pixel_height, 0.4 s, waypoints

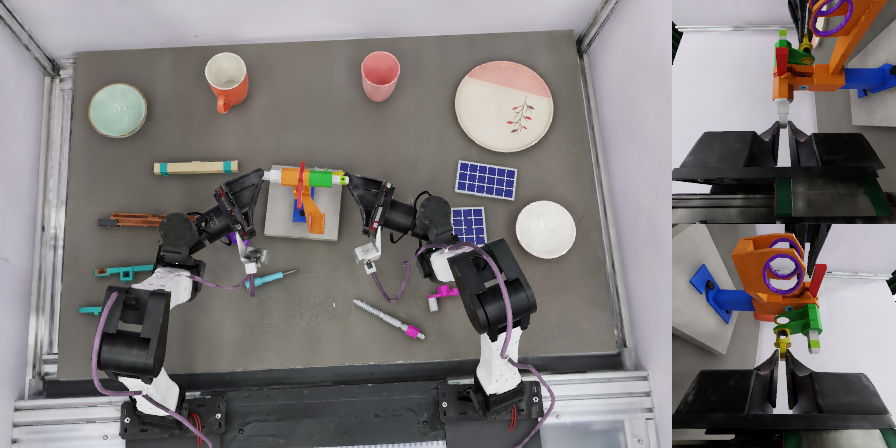R 20 1307 434, -95 1 32, -2 -100 -2, 9. L -145 1265 426, 86 -1 50, 1 100 1, 12. Camera 1441, 0 97 26, 100 0 0

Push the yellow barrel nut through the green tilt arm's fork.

R347181133500499500491 L260178176500500500488
